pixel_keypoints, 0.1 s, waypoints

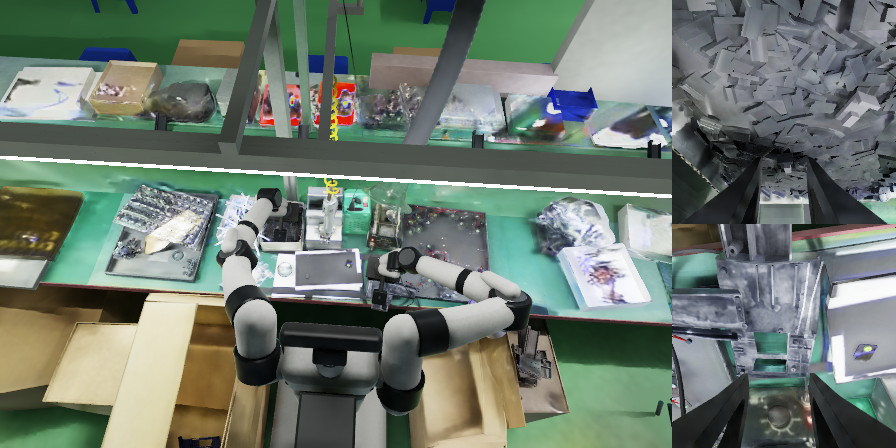R 146 167 1328, 1 33 94, -98 -17 6, 39. L -179 -27 1497, 2 20 98, -99 -10 4, 28. Camera 1343, 1 -52 -86

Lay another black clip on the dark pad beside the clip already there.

R563568492568585491548578493 L447478502445489502458491502
